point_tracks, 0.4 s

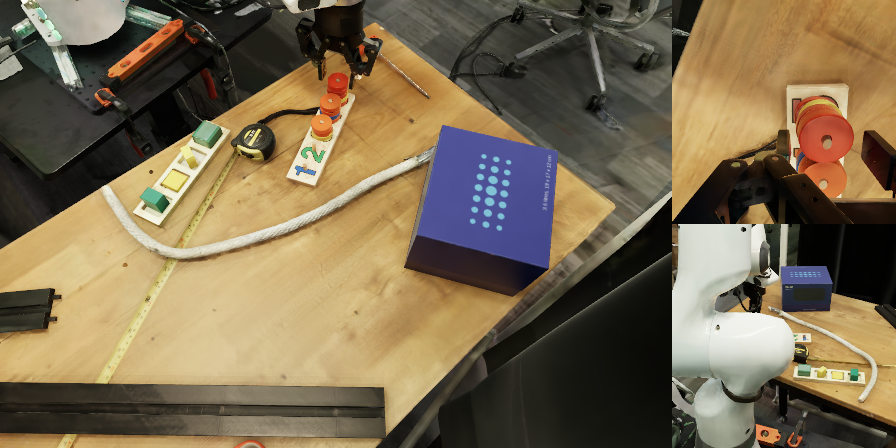R 3 -255 774, -1 45 89, 93 33 -16, 48. Camera 644, 0 -45 -89
0: (338.5, 18.3, 0.666)
1: (319.4, 72.2, 0.779)
2: (355.8, 83.2, 0.768)

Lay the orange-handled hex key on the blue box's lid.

0: (338.1, 13.5, 0.659)
1: (319.2, 68.8, 0.772)
2: (356.0, 79.7, 0.761)
